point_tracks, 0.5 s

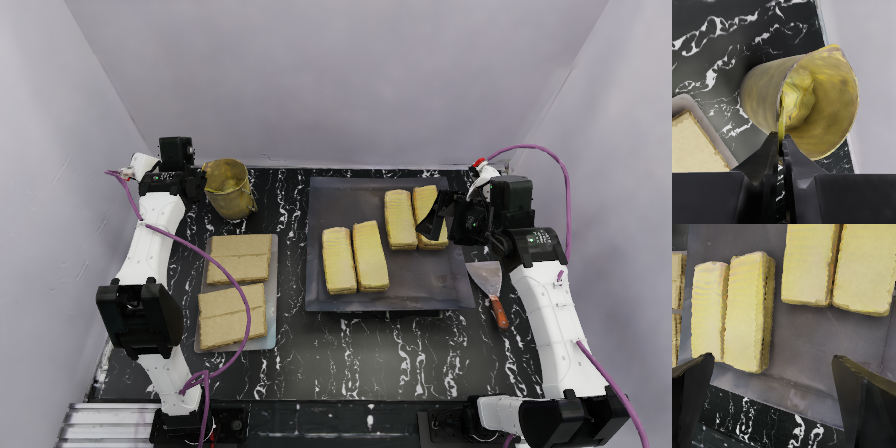R 221 7 828, -38 -23 89, 91 10 41, 88. L -348 -93 959, -39 -14 91, 32 -95 -1, 3. Camera 985, 3 -53 -85
0: (479.9, 243.0, 0.721)
1: (418.9, 225.0, 0.805)
2: (459.4, 229.8, 0.850)
10: (197.9, 189.2, 0.849)
11: (196.4, 181.8, 0.959)
12: (193.4, 190.8, 0.959)

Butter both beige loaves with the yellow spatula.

0: (479.9, 243.1, 0.721)
1: (418.9, 225.0, 0.805)
2: (459.4, 229.7, 0.850)
10: (139.4, 183.3, 0.740)
11: (159.3, 163.7, 0.847)
12: (156.4, 171.9, 0.853)
